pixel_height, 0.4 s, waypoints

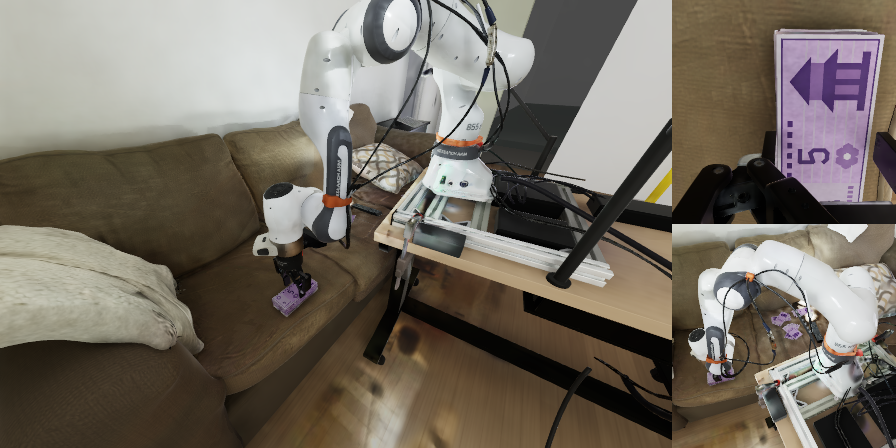R -131 572 488, 1 100 1, 77 0 -64, 68. Camera 779, 0 56 83, 100 0 0

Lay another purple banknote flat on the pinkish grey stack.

R298275237500500500520
